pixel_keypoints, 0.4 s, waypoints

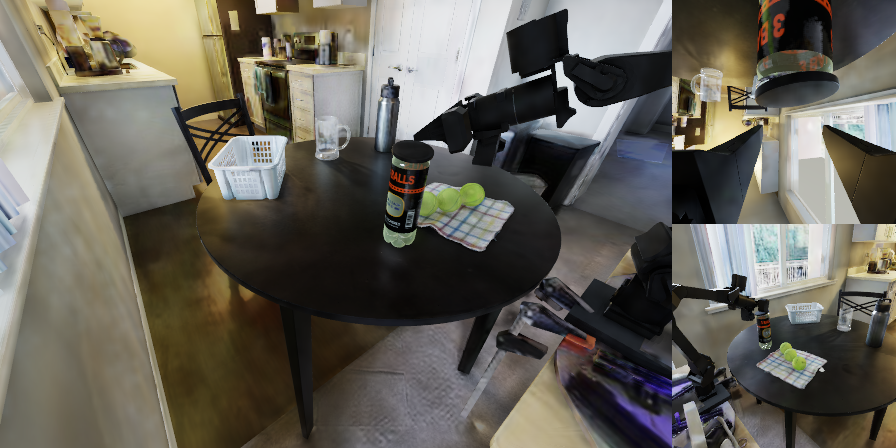R 167 -173 523, -76 7 64, -54 47 -70, 55. Camera 410, 0 -83 -56

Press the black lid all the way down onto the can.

R654317496590360487582368526
